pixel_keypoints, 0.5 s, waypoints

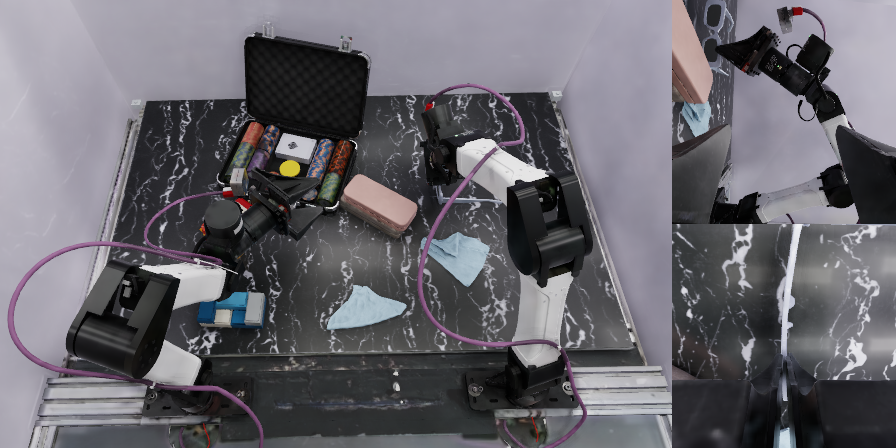R 233 -103 1096, 8 -4 100, 99 -10 -8, 4. L -44 -53 917, 69 -62 39, -4 -56 -83, 86. Camera 965, -2 -50 -86

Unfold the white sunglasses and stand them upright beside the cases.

R607437507593446506601444507 L431517500475430497479484503
